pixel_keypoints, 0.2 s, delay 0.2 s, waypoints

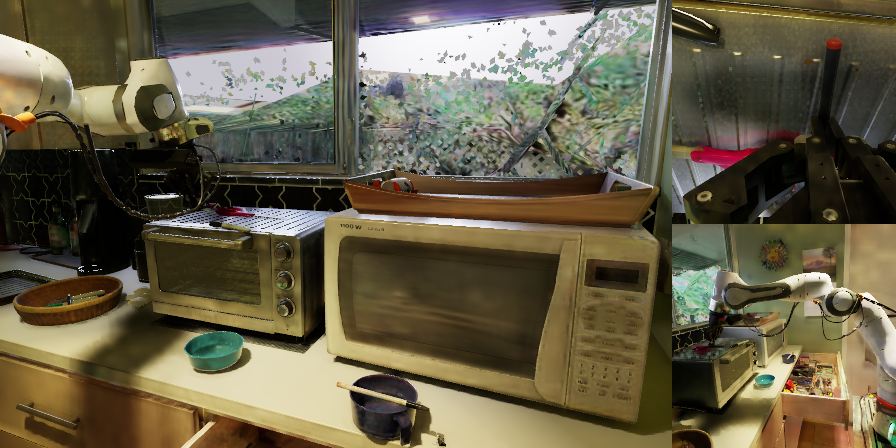R -342 -46 1046, 11 85 52, -96 -4 28, 7. Camera 438, -1 -98 -19

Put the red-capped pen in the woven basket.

R349405501366471502359472500
